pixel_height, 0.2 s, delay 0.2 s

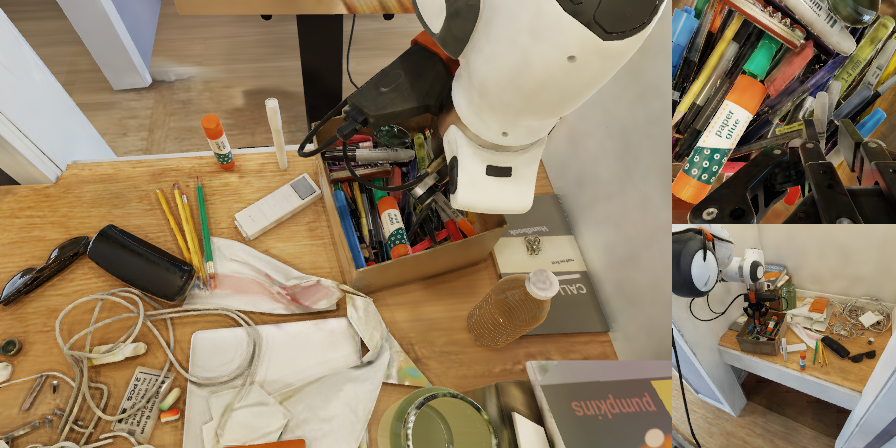R 132 456 294, -1 97 25, 74 -16 65, 22. Camera 553, 0 89 45, 100 0 0

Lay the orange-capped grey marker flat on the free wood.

R432185083497500499501
